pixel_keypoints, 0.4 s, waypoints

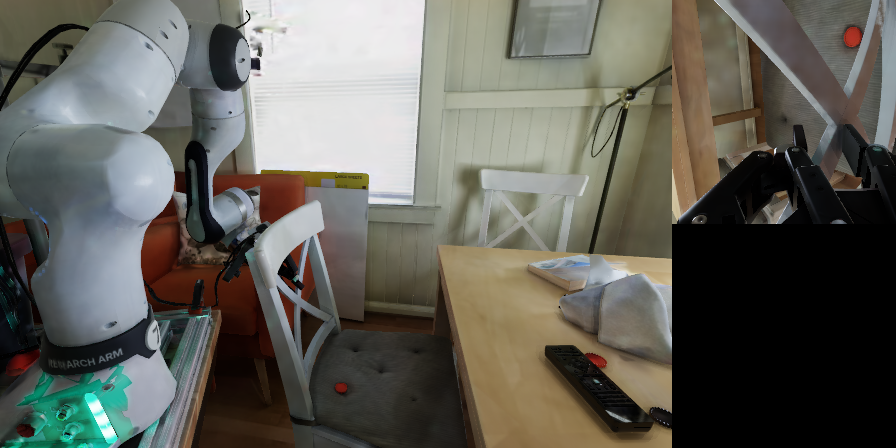R -110 183 930, 75 65 -8, -57 71 42, 33. Camera 419, -1 -95 -31

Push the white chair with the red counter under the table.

R438559488475595486466610482
